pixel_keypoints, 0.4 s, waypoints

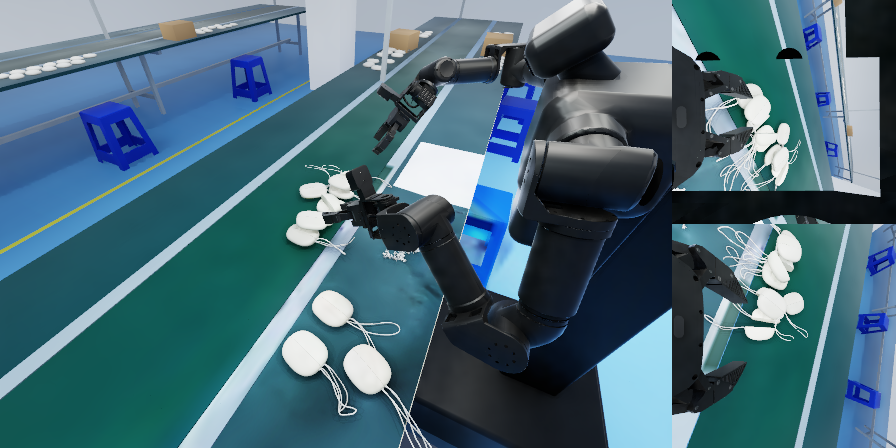R 140 -286 1155, -54 57 61, 15 -65 74, 108. L -4 -33 878, -53 0 85, 78 -39 49, 60. Camera 696, 0 -74 -67

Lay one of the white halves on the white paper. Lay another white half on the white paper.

R557352500535400500538377500 L526459521515461520496472531
